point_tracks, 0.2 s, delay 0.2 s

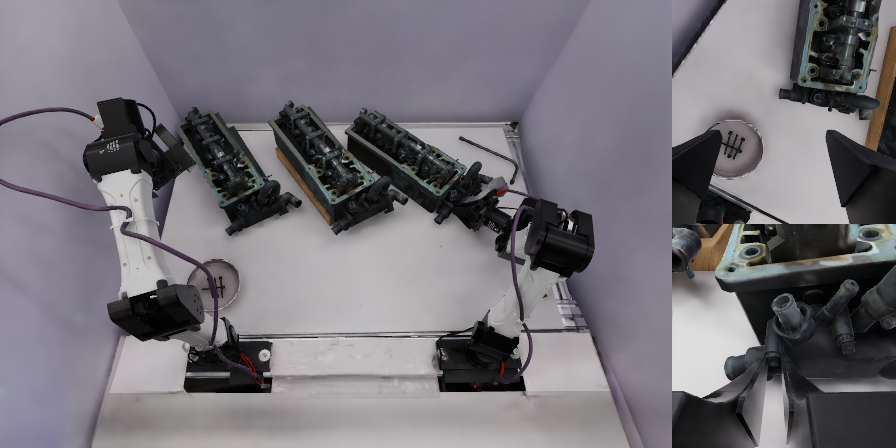R 346 -46 1063, -73 -53 43, 69 -56 47, 13. L -365 -97 807, -26 -8 96, 75 -65 14, 86. Camera 963, -1 -49 -87
0: (494.9, 230.7, 1.011)
1: (453.6, 211.1, 1.055)
2: (459.7, 205.0, 1.071)
10: (157.2, 177.2, 0.692)
11: (188.3, 164.2, 0.815)
12: (148.7, 195.0, 0.800)

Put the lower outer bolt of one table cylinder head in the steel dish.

0: (494.1, 232.1, 1.008)
1: (453.8, 212.1, 1.058)
2: (457.9, 206.7, 1.061)
10: (157.2, 177.1, 0.692)
11: (188.2, 164.1, 0.815)
12: (148.6, 194.9, 0.800)
